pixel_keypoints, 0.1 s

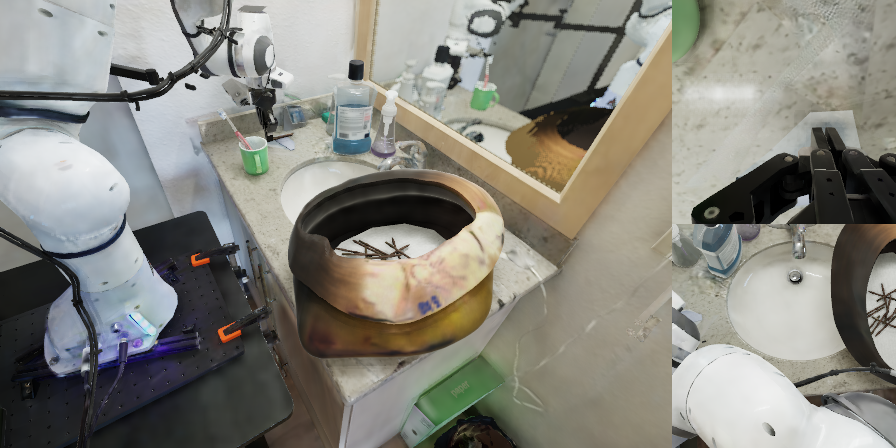R -213 -277 1063, -2 72 69, -50 -61 62, 5. Camera 565, 3 -72 -69

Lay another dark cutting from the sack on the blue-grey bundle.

R429316500435372503433369497
